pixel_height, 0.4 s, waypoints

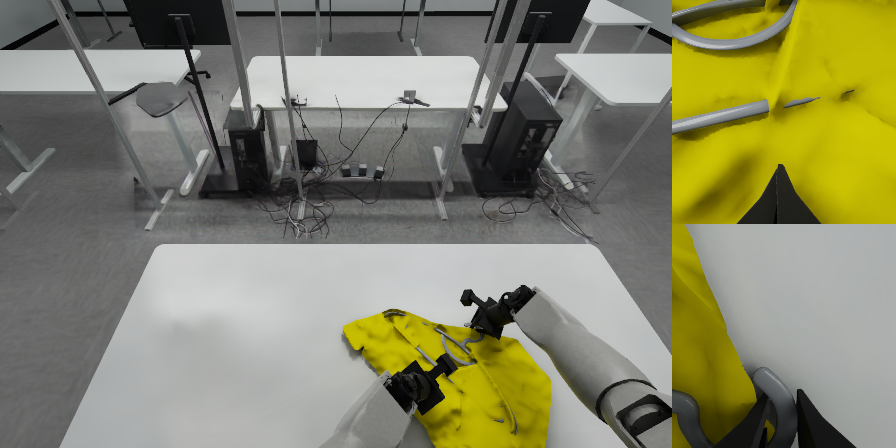R 413 935 458, -31 93 17, 53 2 85, 17. L 247 915 288, 57 76 32, 48 1 -88, 0. Base. Camera 959, 0 73 68, 100 0 0

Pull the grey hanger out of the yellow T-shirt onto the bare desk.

R474325028502500497483 L427389031498499503500 B500500500
